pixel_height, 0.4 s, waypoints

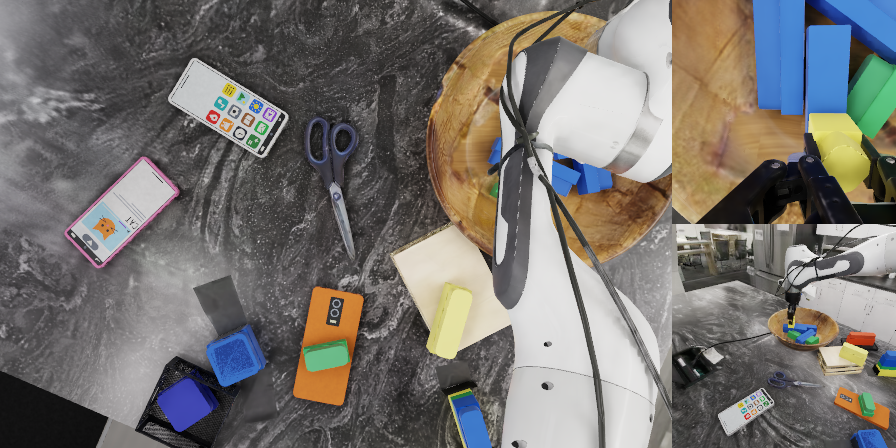R 319 891 169, 2 100 -1, -99 2 -15, 31. Camera 972, 0 100 -1, 100 0 0

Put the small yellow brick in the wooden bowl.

R567091076501499503469
